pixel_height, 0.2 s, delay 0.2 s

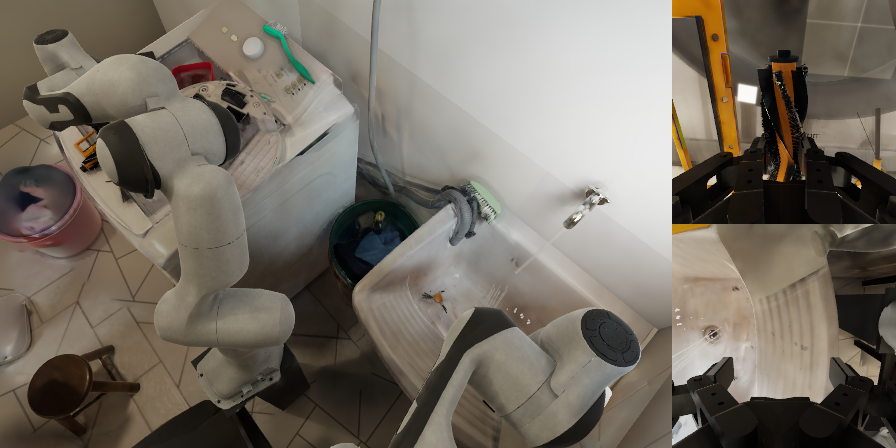R 309 806 98, -1 100 -2, -75 -2 -66, 85. L -615 902 713, -8 99 -7, 71 0 -70, 24. Camera 1300, 0 89 46, 100 0 0

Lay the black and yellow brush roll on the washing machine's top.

L112145402499500500524
